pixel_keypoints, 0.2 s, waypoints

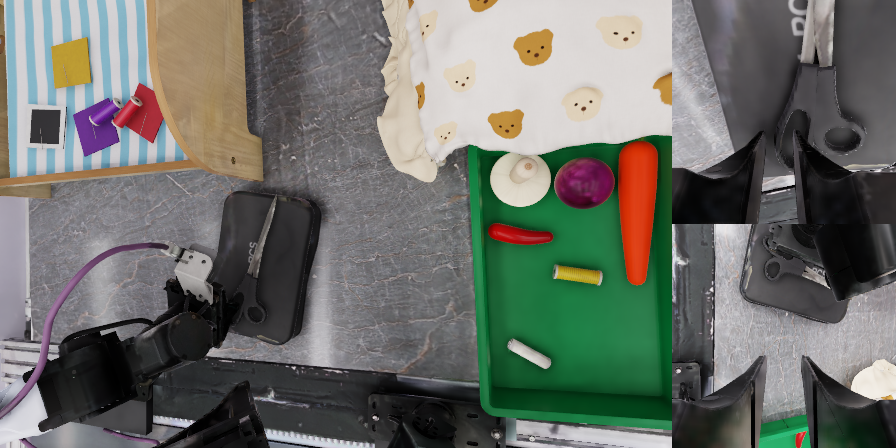R -103 197 464, -36 -23 90, -22 -92 -32, 29. L -178 128 694, 36 -40 84, 92 27 -27, 21. Camera 675, -29 0 -96

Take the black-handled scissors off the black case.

R429883503412794500400746503 L343689501401623502383613500
